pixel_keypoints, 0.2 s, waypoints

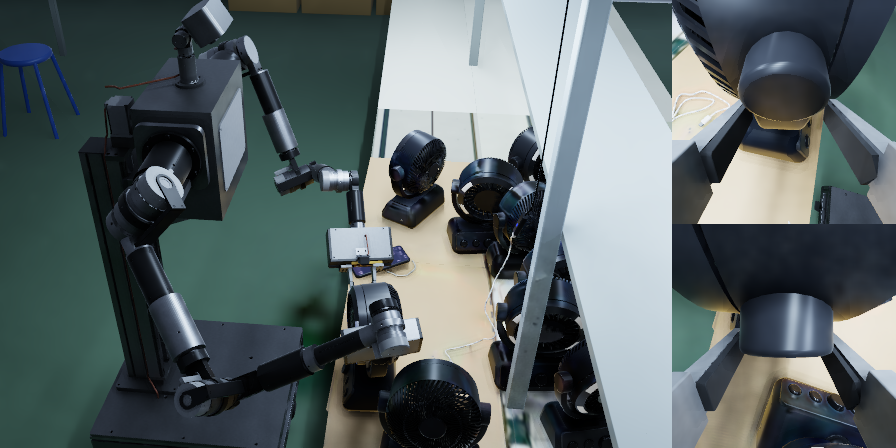R 91 287 1555, 3 48 88, 99 -15 5, 44. L 65 167 1733, 8 94 -34, -99 3 -14, 43. Camera 1284, 0 -83 -56

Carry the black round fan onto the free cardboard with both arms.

R545675501525707500560698501 L523534499512607499543606500
